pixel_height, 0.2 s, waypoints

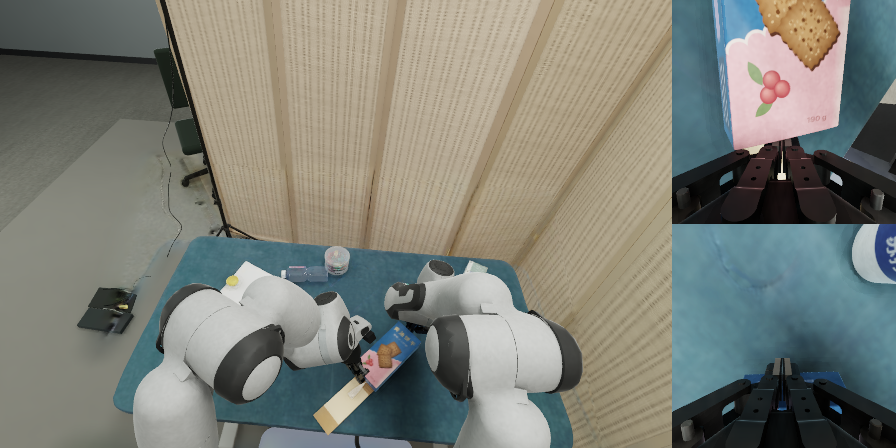R 288 1057 549, -7 100 -4, 64 2 -77, 1. L 111 1070 392, 35 89 -30, 56 -45 -70, 2. Camera 1126, 2 71 70, 100 -3 0

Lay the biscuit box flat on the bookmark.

R396353079495507502499 L344385076504504499498
